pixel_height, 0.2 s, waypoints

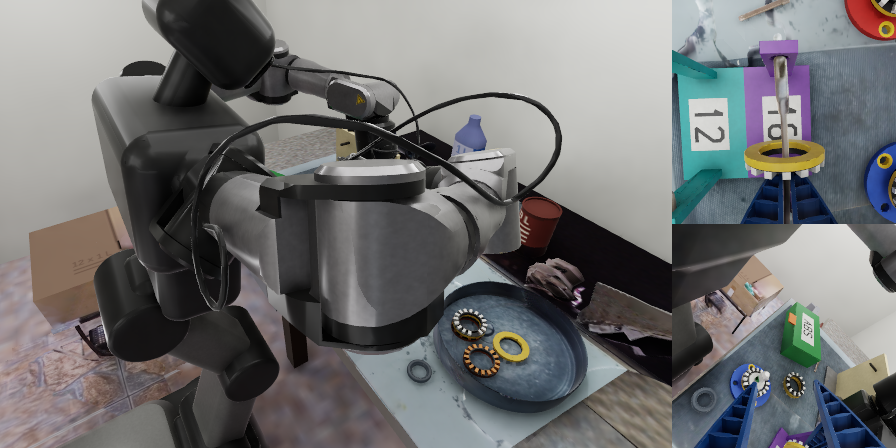R 20 406 590, -62 45 64, 33 -60 73, 45. L 109 573 739, 15 94 -31, -89 -1 -45, 5. Camera 659, 0 62 79, 100 0 0

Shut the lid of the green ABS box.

R348200252500500500501 L384223086500500500495
